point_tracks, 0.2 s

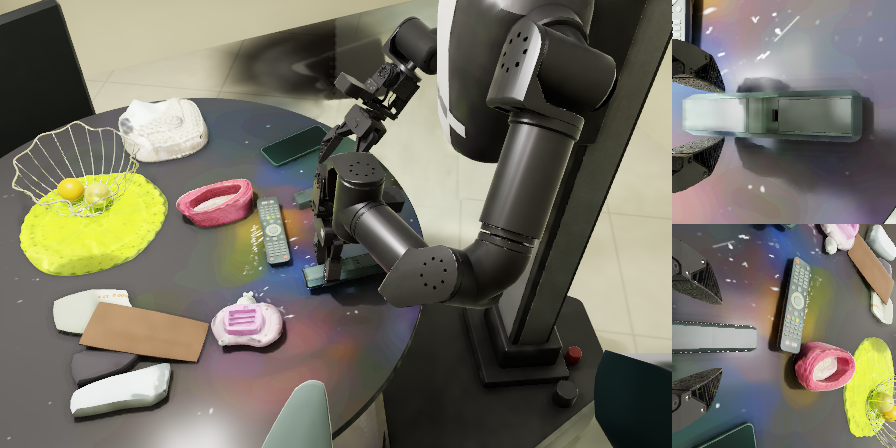R -19 -118 1480, -60 72 34, -44 -65 62, 70. L -24 100 1333, -13 72 68, 27 68 -68, 47. Camera 1060, 0 -69 -72
0: (360.2, 130.8, 1.440)
1: (336.2, 184.0, 1.452)
2: (319.1, 160.1, 1.508)
10: (331.3, 230.9, 1.251)
11: (328.5, 285.5, 1.310)
12: (320.0, 261.2, 1.355)

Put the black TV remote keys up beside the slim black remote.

0: (357.5, 127.3, 1.431)
1: (331.9, 180.2, 1.441)
2: (314.8, 155.9, 1.497)
10: (329.5, 223.8, 1.238)
11: (323.3, 270.8, 1.312)
12: (320.3, 262.3, 1.328)
